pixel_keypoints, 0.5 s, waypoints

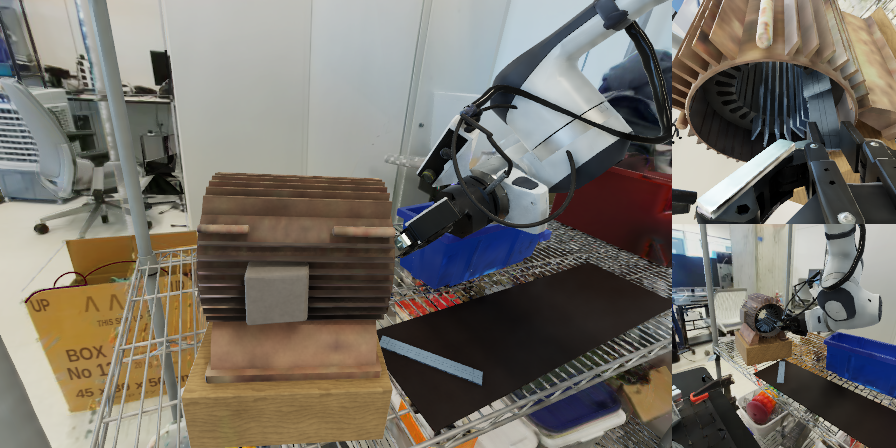R 65 39 427, -85 45 -28, -12 35 93, 22. Camera 365, 7 -91 -42

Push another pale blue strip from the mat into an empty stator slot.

R619485500557535484545551514
